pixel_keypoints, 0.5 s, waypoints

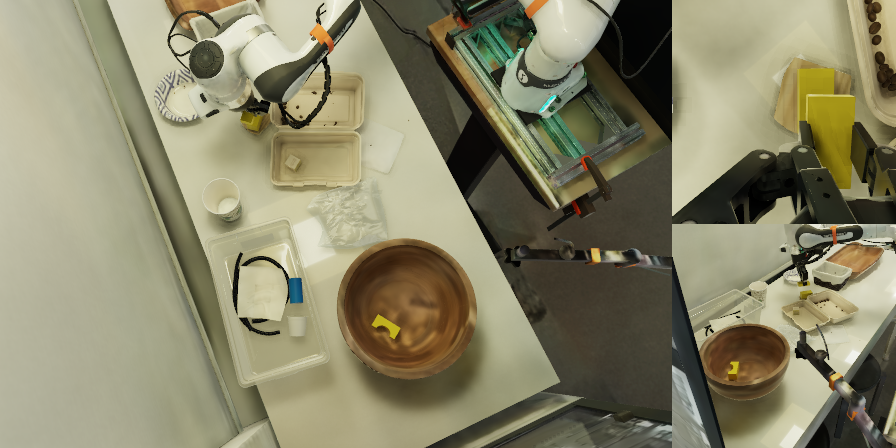R -212 -280 1309, 6 6 100, 96 28 -8, 29. Camera 1296, 0 -25 -97

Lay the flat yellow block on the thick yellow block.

R407307524415327521422329523
